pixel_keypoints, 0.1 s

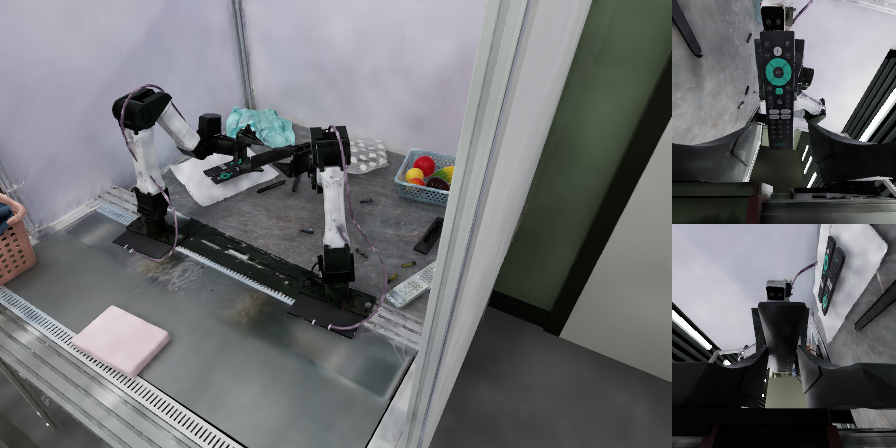R -188 -221 1457, -78 -39 49, -10 86 51, 44. L -243 -217 1431, 99 15 -4, 11 -85 -52, 86. Camera 902, 0 -77 -64

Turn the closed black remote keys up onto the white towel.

R470417500443394508442403492 L392393503429375503428424505
